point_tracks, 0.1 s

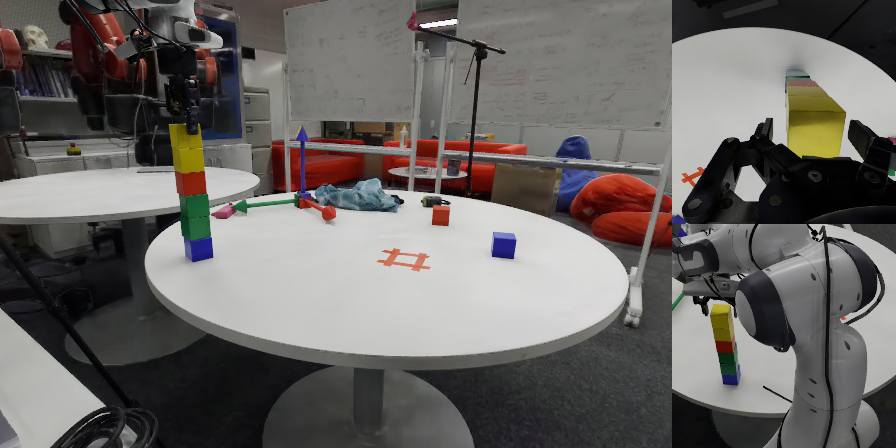R -318 -192 799, 0 96 28, -64 -22 74, 81. Camera 324, 1 -96 -28
0: (179.1, 72.8, 0.765)
1: (194.5, 134.5, 0.762)
2: (177.9, 132.6, 0.836)

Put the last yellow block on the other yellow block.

0: (177.6, 54.4, 0.756)
1: (193.4, 116.7, 0.750)
2: (175.6, 116.4, 0.830)
